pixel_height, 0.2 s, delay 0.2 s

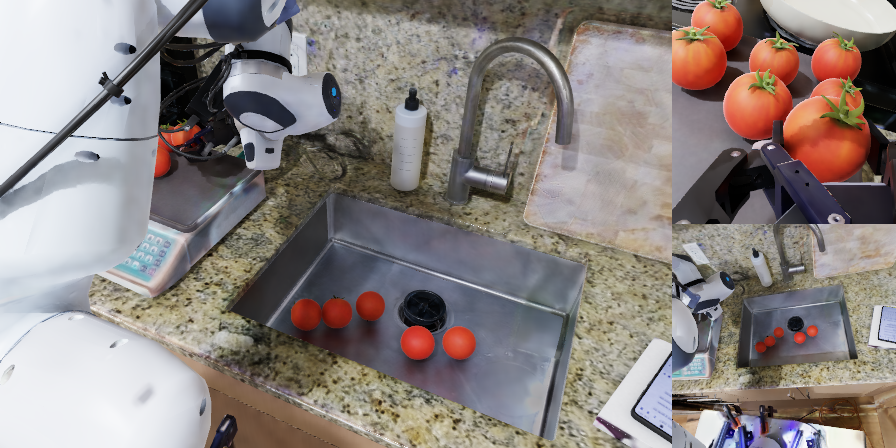R -283 524 897, -81 45 38, 29 -24 92, 57. Camera 825, 0 63 77, 100 0 0

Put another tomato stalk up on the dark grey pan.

R193150262496503507460
